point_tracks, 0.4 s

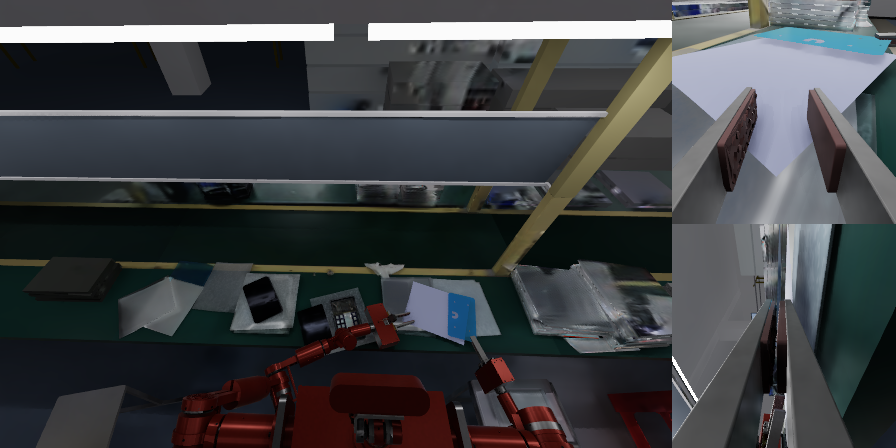R 540 456 1071, -19 -71 68, 2 69 73, 1. L 304 391 1133, 94 -10 33, 30 70 -65, 30. Camera 1137, -2 -68 -74
0: (491.2, 372.9, 0.990)
1: (474.4, 338.9, 1.063)
2: (472.6, 341.0, 1.079)
10: (383.6, 324.5, 1.094)
11: (412.0, 323.8, 1.117)
12: (406.3, 312.7, 1.150)

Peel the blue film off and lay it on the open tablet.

0: (494.2, 371.1, 0.973)
1: (476.9, 336.7, 1.047)
2: (475.0, 338.6, 1.061)
10: (383.7, 324.5, 1.094)
11: (412.0, 323.8, 1.117)
12: (406.3, 312.7, 1.150)
